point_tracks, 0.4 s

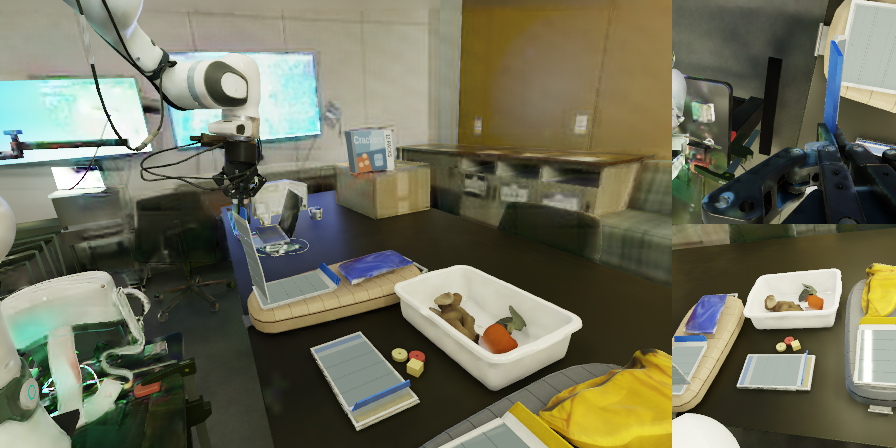R -239 -37 820, -8 98 19, 86 -3 51, 4. Camera 546, -7 -95 -29
0: (240.6, 159.9, 0.798)
1: (234.7, 209.0, 0.814)
2: (244.2, 209.0, 0.826)

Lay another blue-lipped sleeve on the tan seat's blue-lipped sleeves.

0: (250.1, 176.4, 0.860)
1: (244.6, 221.2, 0.883)
2: (252.3, 221.2, 0.891)
